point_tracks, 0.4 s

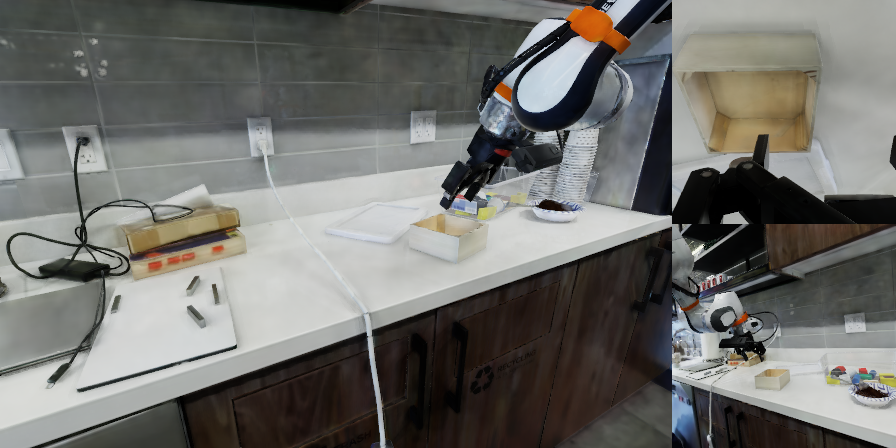R 253 -43 706, -26 75 61, -77 22 -60, 88. Camera 327, -3 -95 -32
0: (486.4, 153.8, 0.633)
1: (469.4, 199.1, 0.738)
2: (441.0, 208.4, 0.674)

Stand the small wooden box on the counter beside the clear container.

done
